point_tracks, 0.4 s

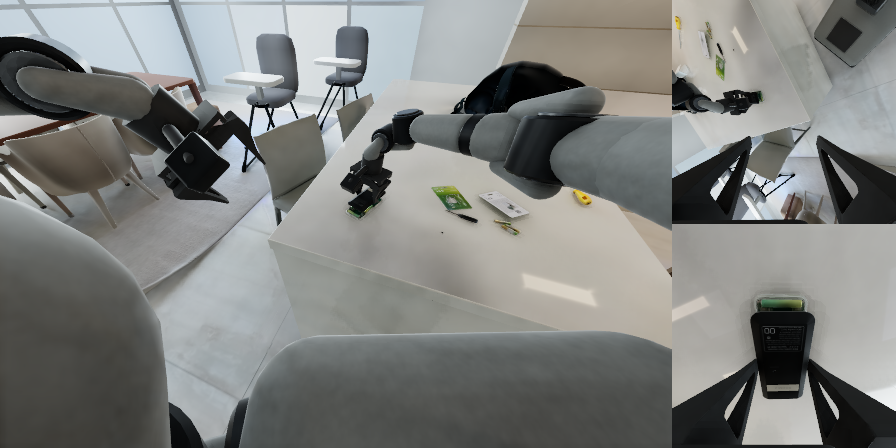R 94 -86 686, -2 70 71, -75 -48 45, 58. L -147 -71 346, 44 41 80, -69 73 0, 79. Base. Camera 459, 0 -71 -71
0: (372.7, 159.8, 0.601)
1: (378.0, 201.3, 0.668)
2: (356.9, 190.3, 0.704)
10: (155.7, 115.3, 0.250)
11: (217.7, 201.4, 0.346)
12: (262.4, 154.2, 0.346)
base: (0.000, 0.000, 0.000)

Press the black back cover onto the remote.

0: (381.0, 161.1, 0.589)
1: (385.1, 202.7, 0.658)
2: (365.5, 192.8, 0.690)
10: (155.7, 115.2, 0.250)
11: (217.7, 201.4, 0.346)
12: (262.5, 154.0, 0.346)
